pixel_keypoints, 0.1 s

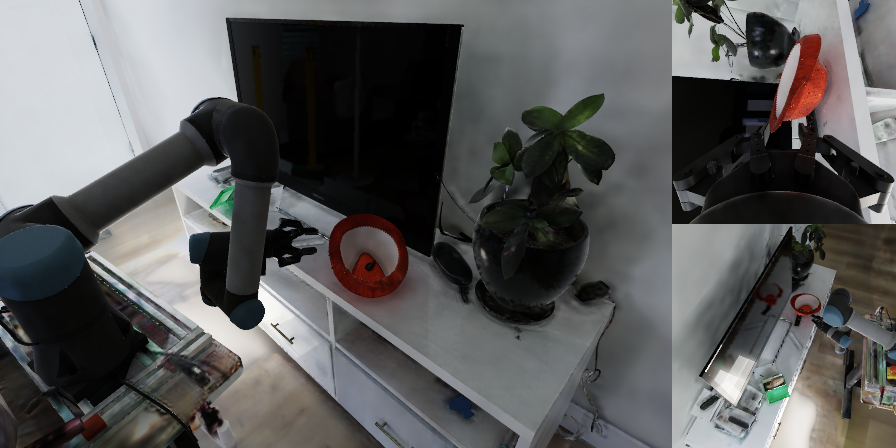R -67 46 1001, 95 -4 31, -10 90 42, 46. Camera 882, -5 -85 -53

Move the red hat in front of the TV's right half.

R430511490477497501471536494
